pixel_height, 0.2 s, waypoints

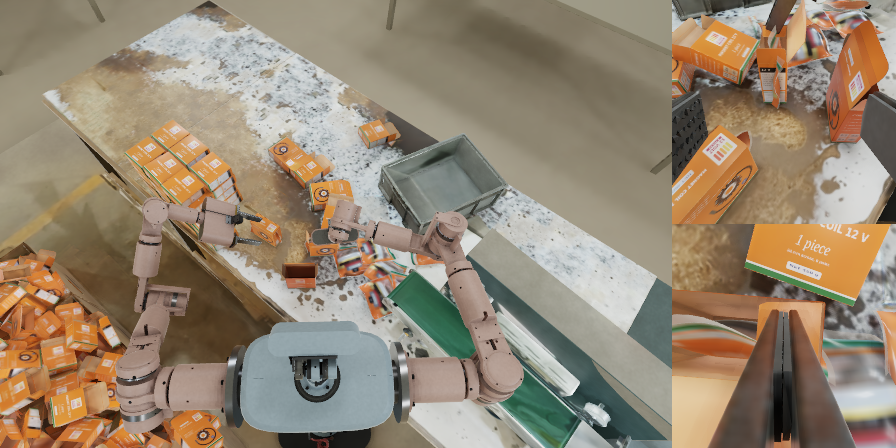R 8 1254 635, -5 90 43, 99 0 12, 0. L -244 1156 604, 83 55 5, 7 0 -100, 81. Camera 1376, 2 88 48, 100 -2 0

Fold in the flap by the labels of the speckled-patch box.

R331235132500492500500 L257231220500500500501
